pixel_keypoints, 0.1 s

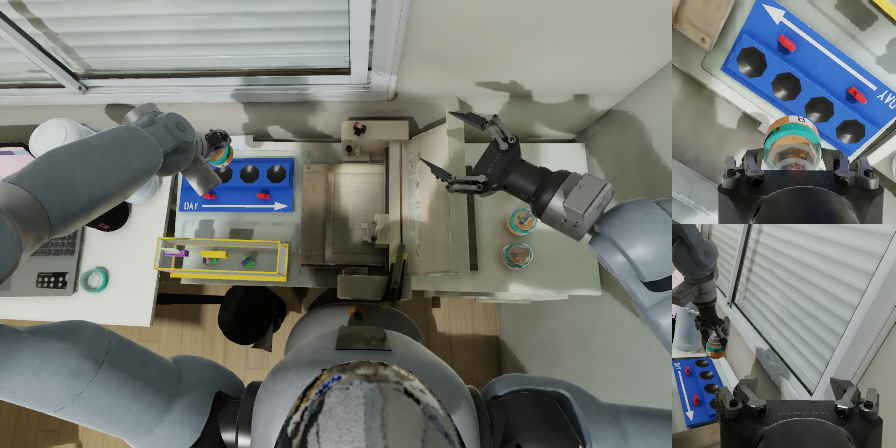R 158 -134 595, -69 -52 50, 52 -84 -16, 79. L -278 -169 883, -3 -16 99, -82 57 6, 64. Camera 1002, -5 -22 -97

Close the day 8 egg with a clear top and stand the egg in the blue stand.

R687435505597422504636337504 L361388508370399505384384509
